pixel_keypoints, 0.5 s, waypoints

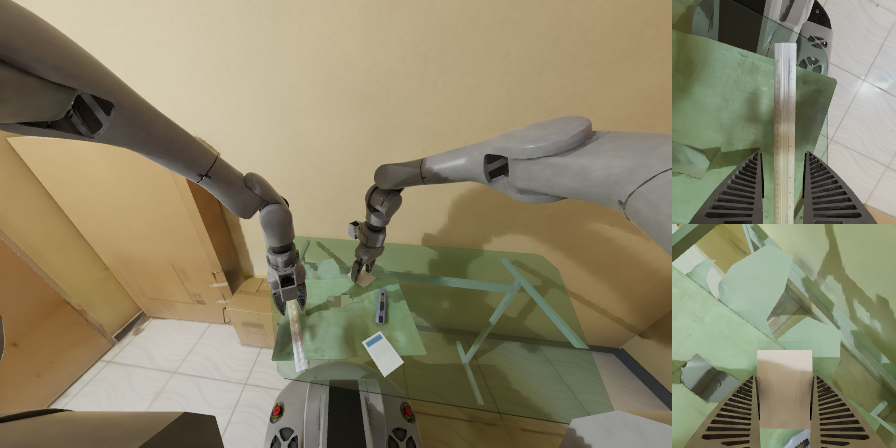R 97 195 743, -10 79 61, 78 -32 53, 64. L -136 265 610, 0 86 51, -95 17 -27, 49. Base. Camera 602, 0 -86 -51

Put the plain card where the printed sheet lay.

R503531573490561590504551576 L452585500445631498470619503 B500500500
